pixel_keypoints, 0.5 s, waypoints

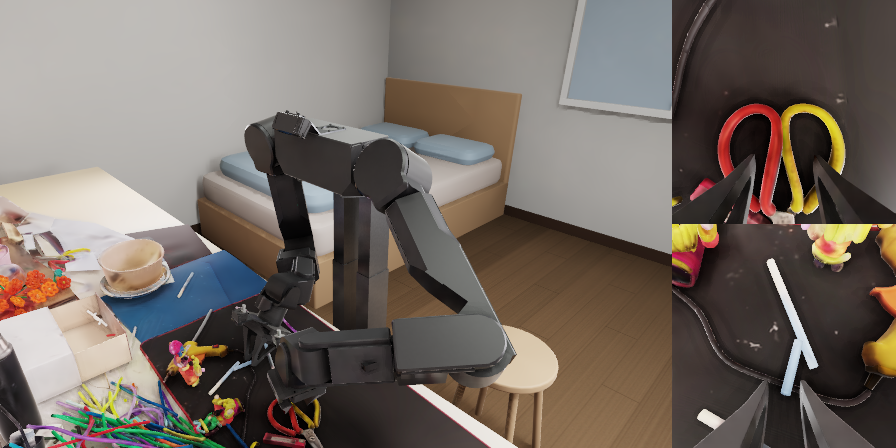R -191 304 1064, -41 91 -6, -72 -28 63, 24. L -80 354 929, -11 80 59, 88 -19 43, 45. Camera 730, 0 -91 -41

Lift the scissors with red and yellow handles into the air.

R435631499420711498407696502 L462717509472763509445778511
